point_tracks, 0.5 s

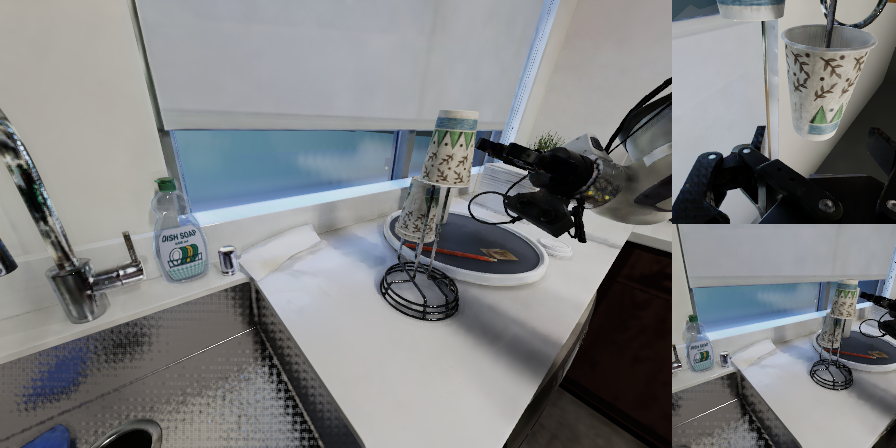R 267 -137 422, -94 -31 -11, -3 41 -91, 84. Camera 352, 5 -91 -41
0: (549.4, 168.2, 0.435)
1: (475.6, 141.9, 0.469)
2: (509.3, 148.7, 0.374)

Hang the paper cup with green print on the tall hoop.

0: (566.3, 168.6, 0.426)
1: (489.1, 143.5, 0.460)
2: (528.3, 151.1, 0.365)
